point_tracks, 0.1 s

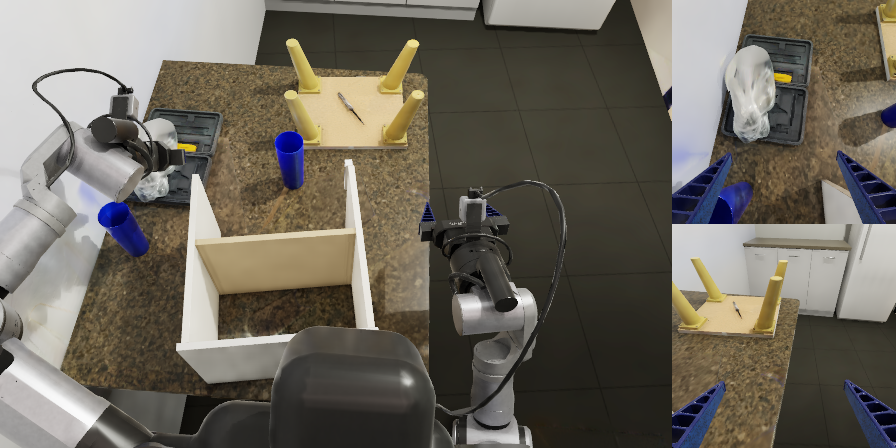R 240 -42 1027, -7 -69 72, 100 -8 2, 103. L -364 -133 1000, -5 -20 98, 100 -5 4, 95. Camera 1051, 1 -49 -87
0: (469.4, 246.2, 0.940)
1: (423.8, 206.0, 1.025)
2: (483.9, 201.0, 1.028)
10: (131.8, 161.6, 0.883)
11: (181.9, 155.6, 1.003)
12: (123.1, 158.3, 0.998)

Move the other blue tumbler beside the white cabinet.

10: (123.6, 169.3, 0.882)
11: (174.1, 161.8, 1.003)
12: (114.6, 165.7, 0.997)
